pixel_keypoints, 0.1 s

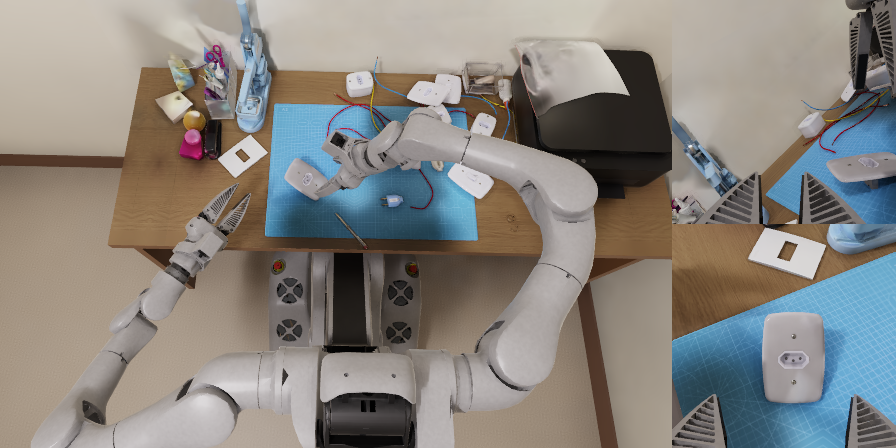R -21 -125 1222, -44 10 89, 44 -84 31, 98. L -244 -79 1175, 49 -77 40, 67 63 40, 31. Camera 1252, 2 -34 -94

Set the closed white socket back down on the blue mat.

R513416497481459496502401499 L377509500413464501396442499
